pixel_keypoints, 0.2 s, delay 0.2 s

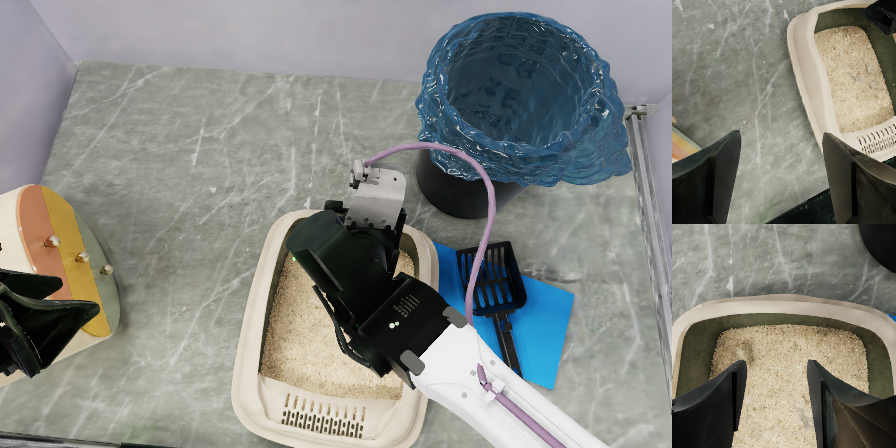R 28 19 634, 3 -52 85, 99 11 3, 47. L -278 72 466, 52 -48 70, 85 33 -41, 59. Camera 770, 0 -34 -94

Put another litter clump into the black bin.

R496640556474542537522555544 L118730500256629498206580501
